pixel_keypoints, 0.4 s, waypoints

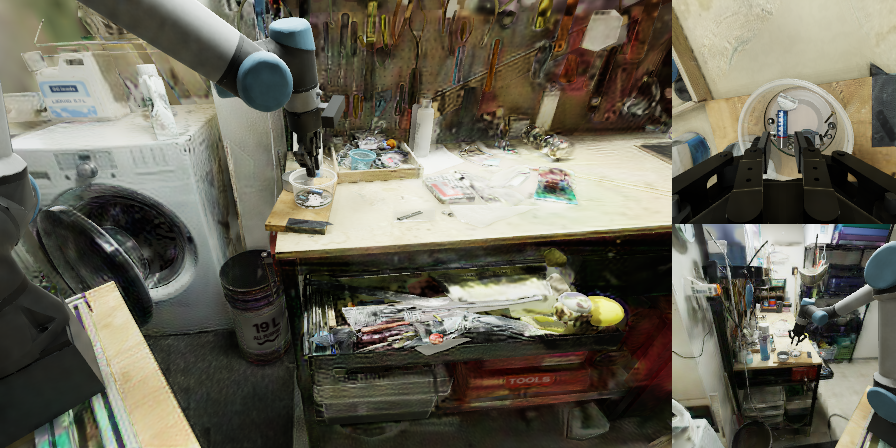R -56 -137 776, 8 70 71, -26 71 -66, 23. Camera 414, -2 -84 -54

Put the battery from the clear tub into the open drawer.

R474383560482436556476453553
